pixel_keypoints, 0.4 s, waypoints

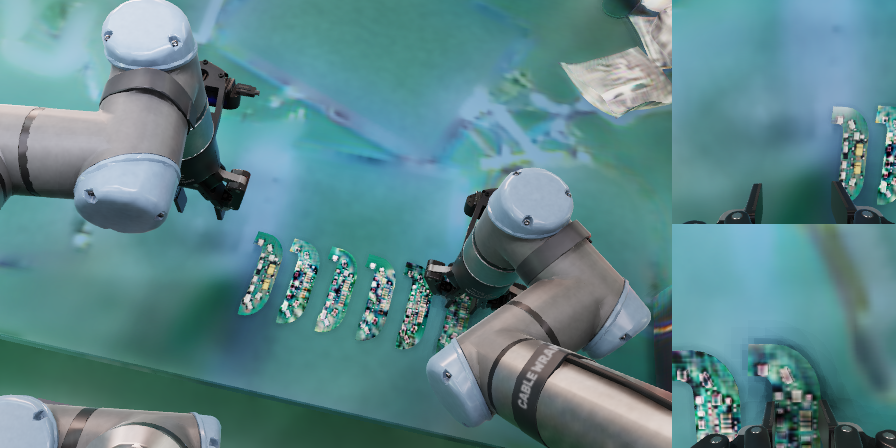R 182 114 896, -5 44 90, 96 27 -8, 33. L -175 -23 806, -5 45 89, 98 20 -5, 50. Camera 861, 4 -44 -89

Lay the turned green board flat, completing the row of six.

R650567489606605491649623489 L351399500395483500339465500
